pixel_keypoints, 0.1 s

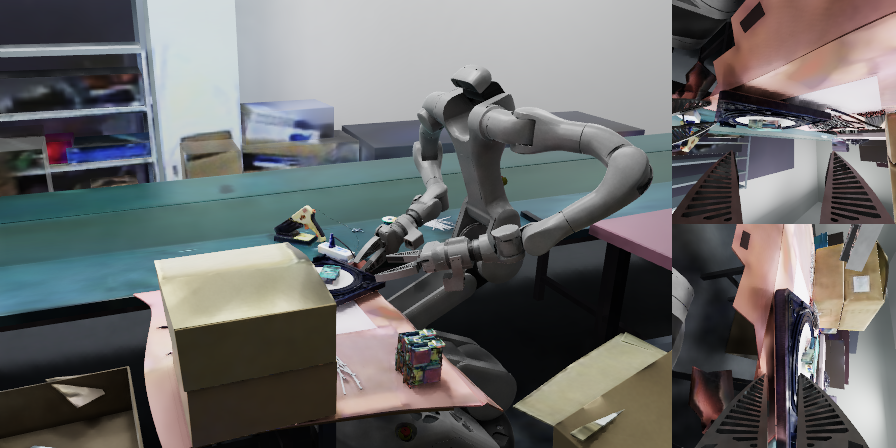R 75 127 1954, -68 55 -49, -25 -80 -54, 38. L 132 119 1738, -91 20 37, -30 34 -89, 119. Camera 822, 0 -94 -34

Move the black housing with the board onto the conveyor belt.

R549529500526575501522549499 L606558481557588476568554483
